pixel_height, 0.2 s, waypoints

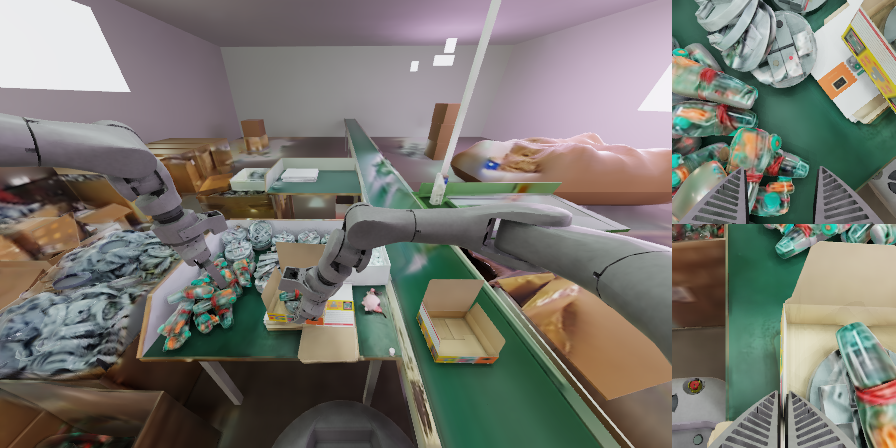R -124 558 340, -43 90 11, 9 -8 99, 5. L -367 461 411, 5 99 11, 77 3 -64, 58. Base. Camera 653, 0 54 84, 100 0 0

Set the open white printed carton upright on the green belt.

R296317097501500500498 L217278191500500500502 B500500500
